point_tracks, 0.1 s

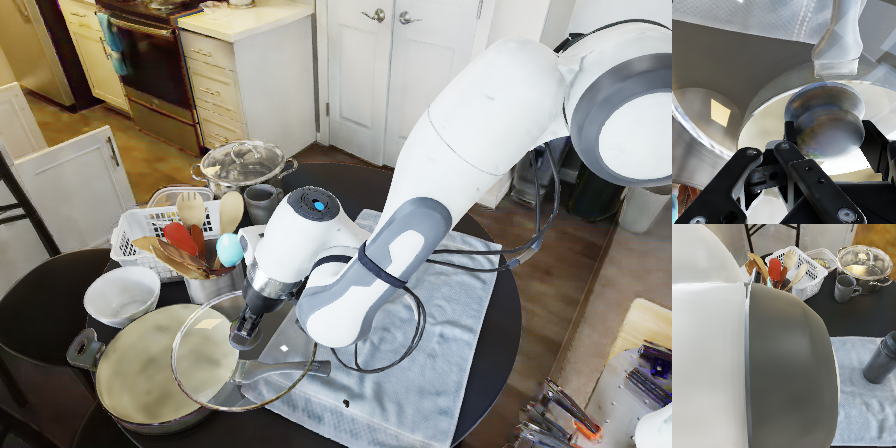R -168 190 819, -40 64 66, -23 62 -75, 52. Camera 834, -1 -77 -64
0: (263.6, 292.3, 0.740)
1: (251.5, 312.5, 0.846)
2: (236.7, 343.7, 0.792)

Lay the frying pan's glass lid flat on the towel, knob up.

0: (293.0, 281.4, 0.742)
1: (272.5, 311.7, 0.831)
2: (267.5, 325.4, 0.807)
